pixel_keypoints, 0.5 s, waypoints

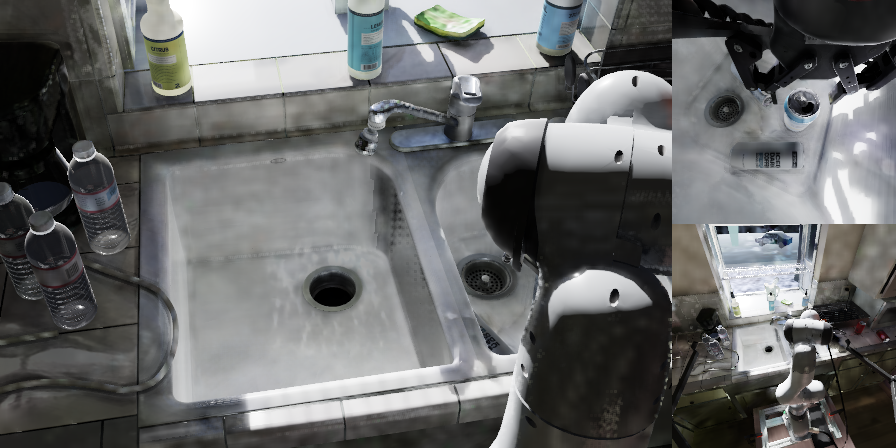R 360 142 1228, 1 74 67, 51 57 -64, 87. Camera 890, 0 -71 -71

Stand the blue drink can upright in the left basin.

R736579518701625516744689519
